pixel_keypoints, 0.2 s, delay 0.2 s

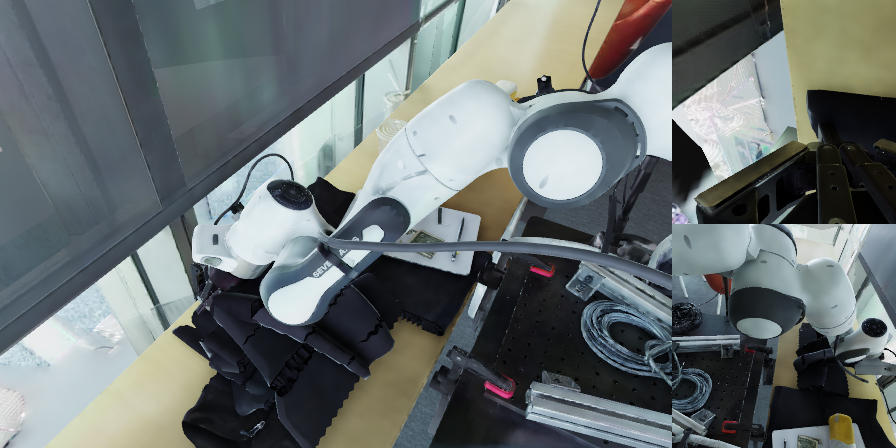R -255 159 880, -55 60 58, 69 72 -9, 0. Camera 747, 0 -72 -69

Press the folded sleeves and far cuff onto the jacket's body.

R394572504368618504373626505
